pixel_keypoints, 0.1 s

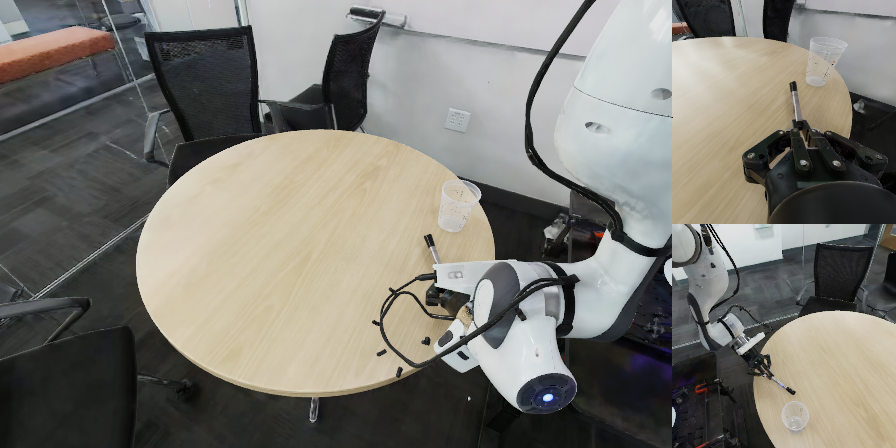R 235 122 730, -4 -23 97, 100 -5 2, 14. Camera 636, 1 -71 -70

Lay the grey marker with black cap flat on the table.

R627634517600593513608593514
